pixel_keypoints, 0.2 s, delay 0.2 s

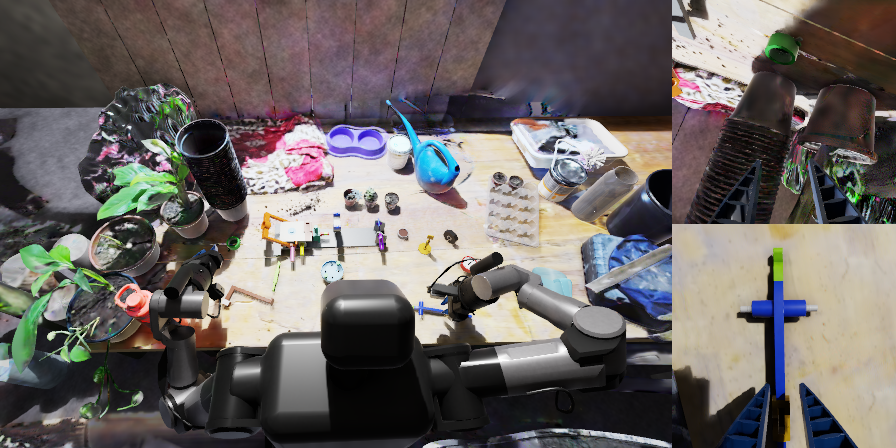R 349 270 1135, -26 45 85, 16 -85 50, 23. L -393 79 1089, -5 -38 92, -91 39 11, 35. Camera 1154, 1 -51 -86

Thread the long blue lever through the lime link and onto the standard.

R624612513604639510604616514 L362567500365544500383532500
